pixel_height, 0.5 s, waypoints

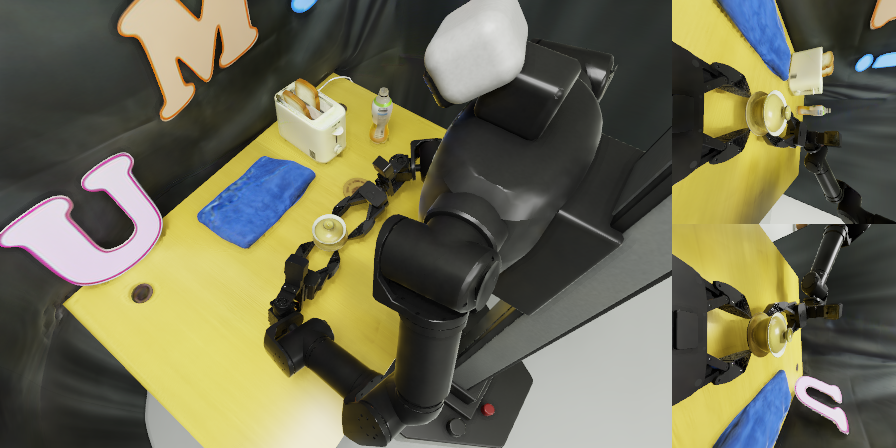R 5 963 559, -72 31 -63, -66 0 75, 61. L -35 963 507, 38 31 87, 92 0 -40, 60. Camera 1010, 0 86 52, 100 0 0

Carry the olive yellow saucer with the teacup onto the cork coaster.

R344221048500496500499 L330237049500497500499
